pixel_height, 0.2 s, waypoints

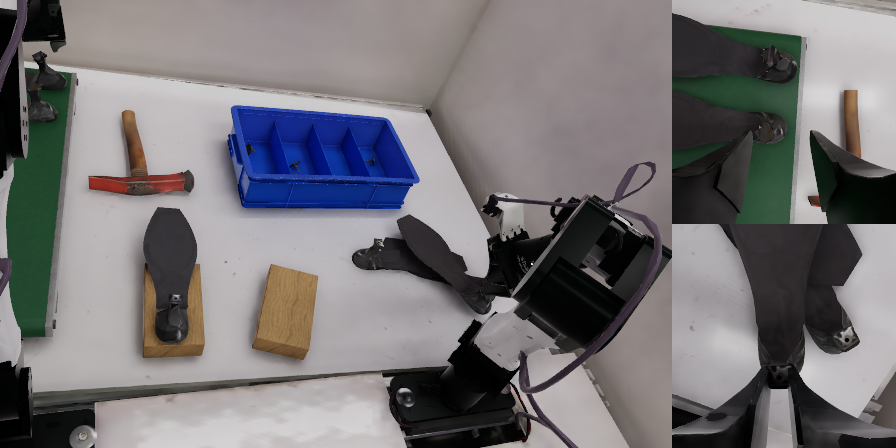R 475 637 569, -31 85 43, 76 -6 65, 14. L -317 534 778, -13 67 73, 94 -15 31, 46. Camera 715, 22 69 69, 95 -30 0

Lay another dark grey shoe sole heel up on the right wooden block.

R490259152497510501486 L034041181500500499501
